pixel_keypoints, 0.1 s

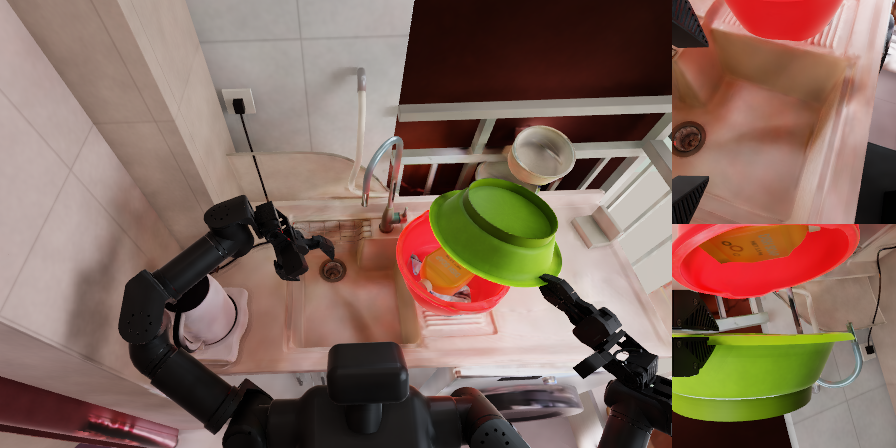R 525 142 934, -51 -66 55, 17 -71 -68, 5. L -51 128 1048, 45 47 76, -83 53 17, 108. Camera 1366, -2 -56 -83

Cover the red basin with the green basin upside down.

R730637531686588526689582531 L460541500465583499500551501
